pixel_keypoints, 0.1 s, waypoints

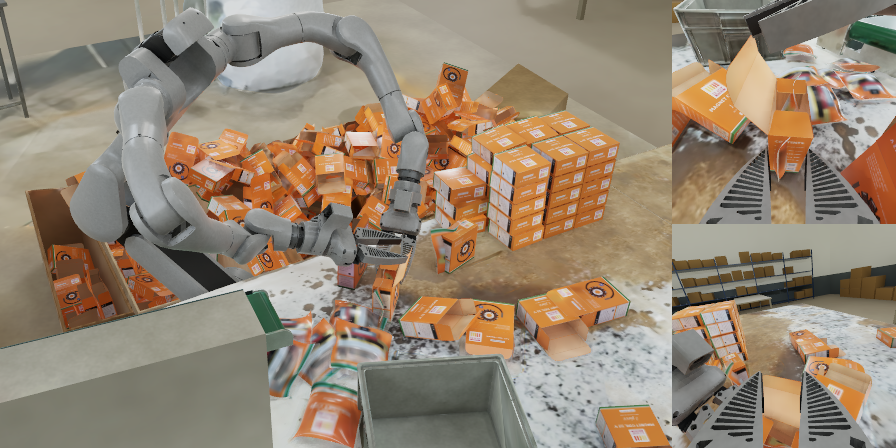R 142 59 1833, 93 13 34, 17 67 -73, 51. L 134 128 1960, -20 96 -21, -98 -18 13, 48. Camera 1270, 0 -83 -56

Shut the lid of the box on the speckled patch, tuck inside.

R513533503558530501565558504 L564508500543574499566581500
